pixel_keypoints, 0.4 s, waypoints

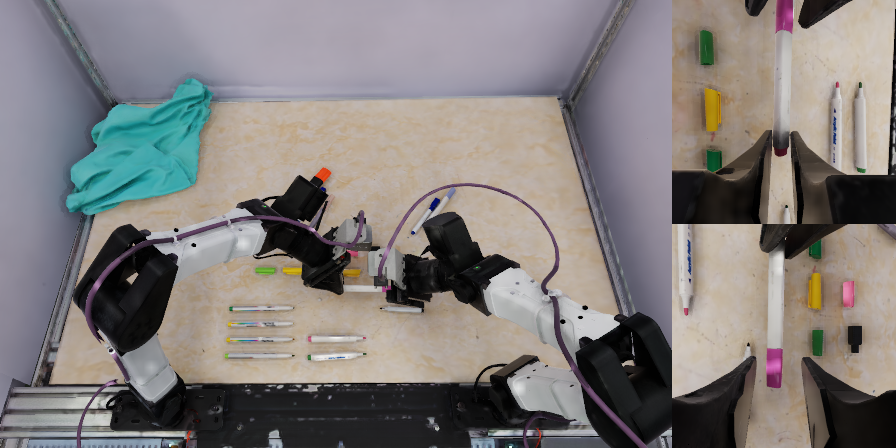R 101 118 956, -74 19 65, 1 -96 29, 38. L 8 114 963, 72 49 49, -1 71 -70, 12. Camera 969, -3 -49 -87

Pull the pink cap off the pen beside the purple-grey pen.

R608583501553613502553575499 L456546499504595505504583496
